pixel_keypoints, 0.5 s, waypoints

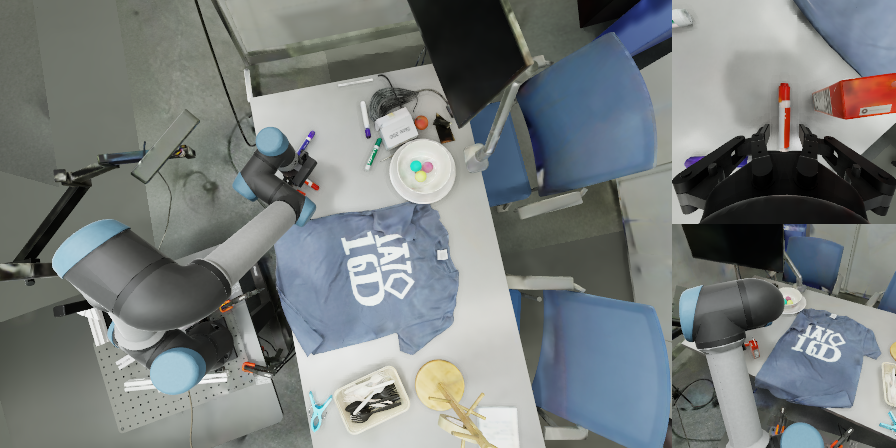R -124 -165 1073, 15 16 98, -56 83 -5, 46. Camera 1084, 0 -7 -100

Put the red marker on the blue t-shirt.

R454411500466425499463432501
